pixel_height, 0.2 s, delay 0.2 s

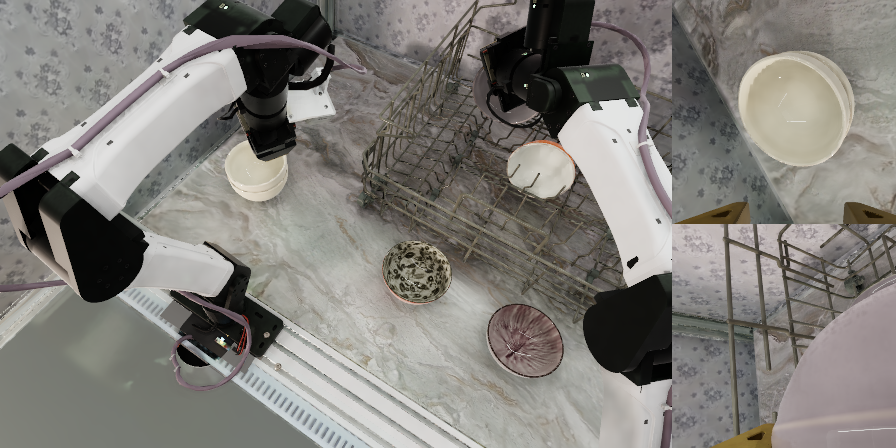R 252 435 574, -4 49 87, 45 78 -43, 11. L -102 487 465, -13 91 40, 40 42 -82, 36. Camera 706, 1 85 53, 100 -1 0

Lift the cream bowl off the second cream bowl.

R485068248501494496489 L261152158465493492502
